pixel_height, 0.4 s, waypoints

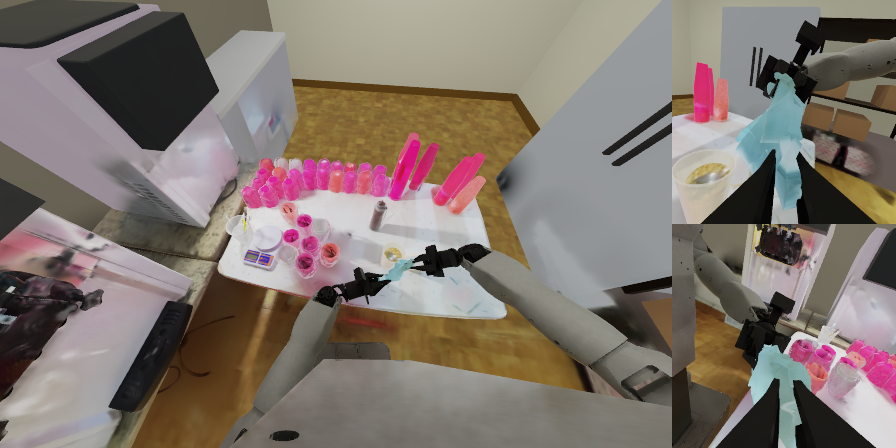R 238 625 227, -98 7 -16, -17 -30 94, 10. L 173 674 198, 95 -15 26, 23 -19 -95, 16. Base. Head 0 58. Camera 916, 0 85 53, 100 0 0

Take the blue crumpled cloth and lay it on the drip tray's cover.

R409265289501500500535 L387279240500500500493 B500500500 E500501
